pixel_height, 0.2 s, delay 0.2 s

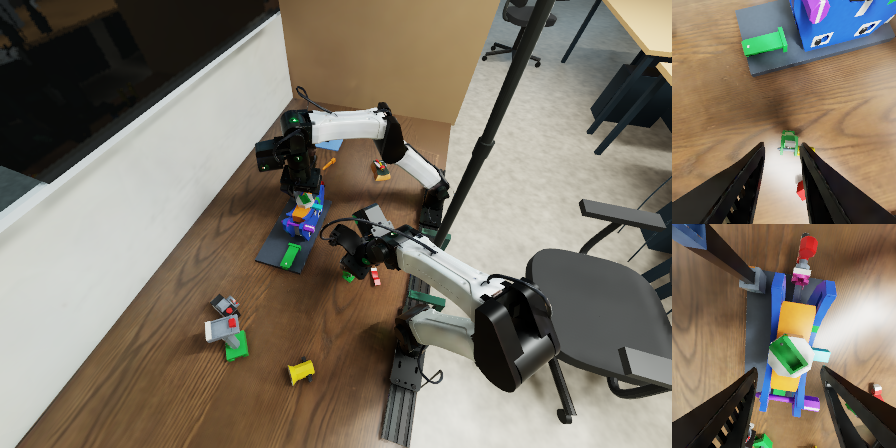R -97 629 607, -1 99 14, 99 3 -14, 64. L 32 683 404, -43 85 30, 56 -1 83, 36. Camera 782, 0 79 62, 100 0 0

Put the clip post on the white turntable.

R303194154500500500499 L350266087497501498501
